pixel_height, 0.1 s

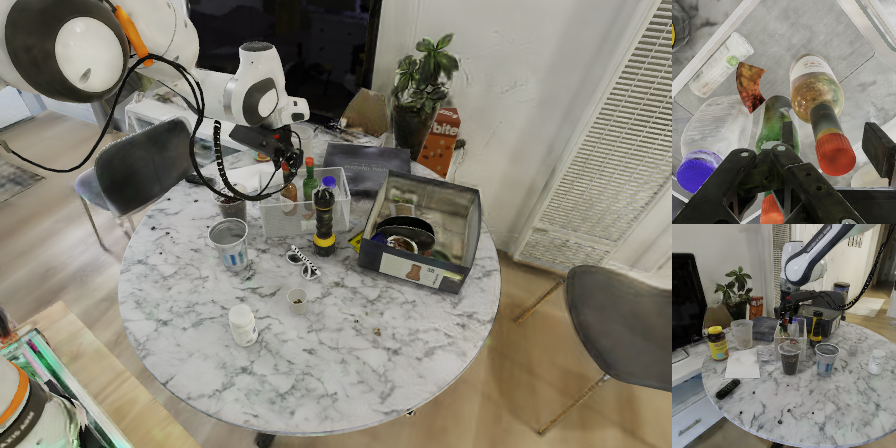R -130 597 826, 8 99 11, -80 0 60, 54. Camera 762, 1 70 72, 100 -2 0

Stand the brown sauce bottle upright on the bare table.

R286170165500500500460
